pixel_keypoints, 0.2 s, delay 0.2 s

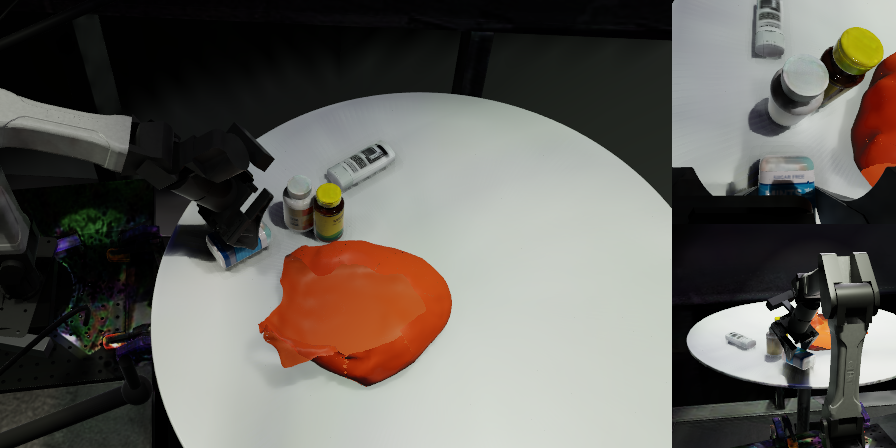R -154 15 1386, 53 30 80, 57 57 -59, 58. Camera 1172, 1 -59 -81

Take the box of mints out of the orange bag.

R359482504401507495413528512
